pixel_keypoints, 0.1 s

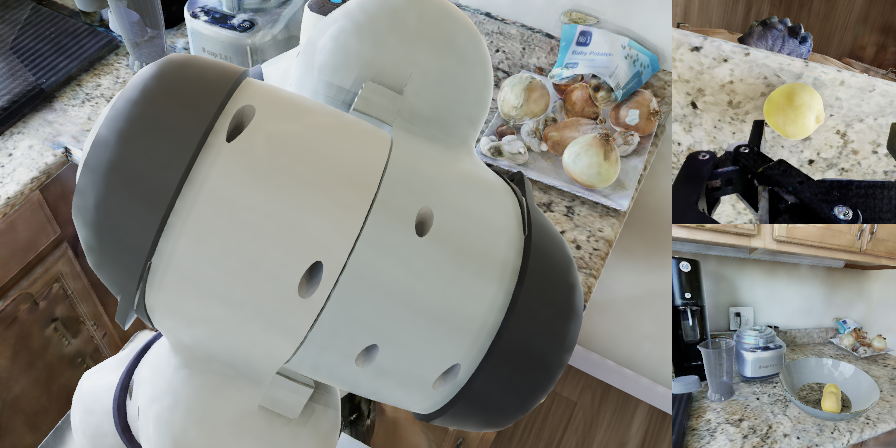R -5 -1 921, -3 65 76, -94 -27 19, 88. Camera 846, 0 -62 -78

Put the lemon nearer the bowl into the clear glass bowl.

R511398507546500509475472510
